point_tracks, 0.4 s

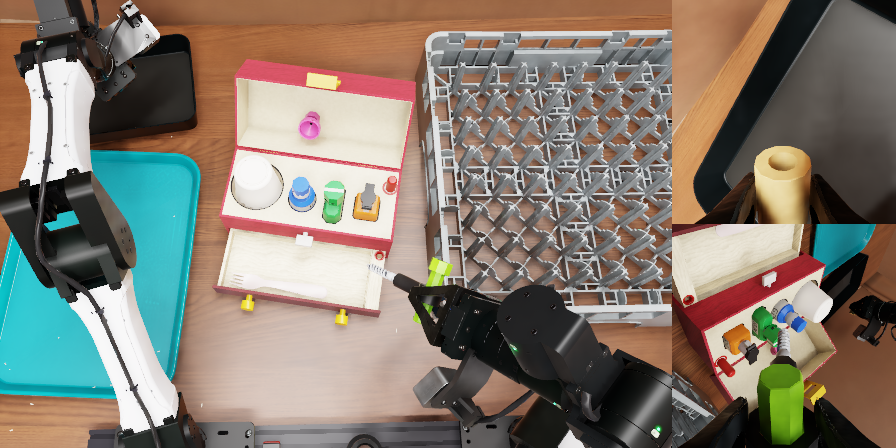R 105 86 649, -59 -30 75, -71 -25 -66, 28. L -367 -266 927, -10 -26 96, 63 74 26, 22. Camera 907, 1 -33 -94
0: (513.4, 347.1, 0.559)
1: (439.8, 302.3, 0.665)
2: (414.5, 295.4, 0.633)
10: (89.5, 61.1, 0.812)
11: (122.3, 72.8, 0.933)
12: (103.6, 52.1, 0.922)

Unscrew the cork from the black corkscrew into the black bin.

0: (513.2, 347.1, 0.559)
1: (438.3, 302.1, 0.663)
2: (415.7, 295.9, 0.635)
10: (99.8, 85.6, 0.887)
11: (124.1, 94.0, 1.008)
12: (108.3, 78.7, 0.998)
